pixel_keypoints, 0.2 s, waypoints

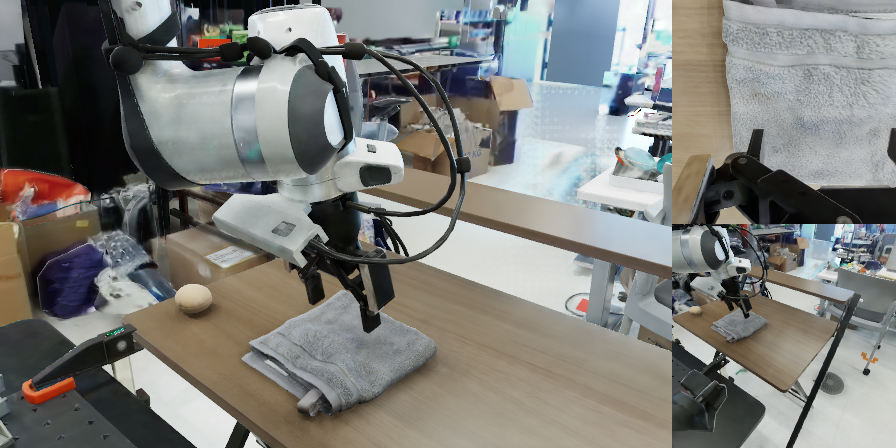R 9 107 684, 15 88 46, -69 -24 68, 89. Camera 400, 0 -94 -35

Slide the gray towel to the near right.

R490502508538656514476611506
